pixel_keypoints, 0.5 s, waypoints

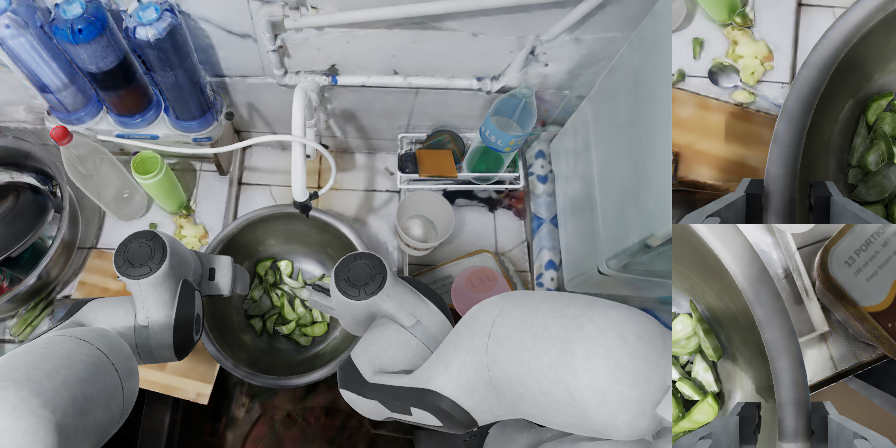R 53 181 889, 8 41 91, 91 35 -23, 29. L -252 118 910, 0 28 96, 100 0 0, 25. Camera 1009, 0 -38 -93

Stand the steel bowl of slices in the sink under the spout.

R536535577527564567548576568 L366493575392519566372519566
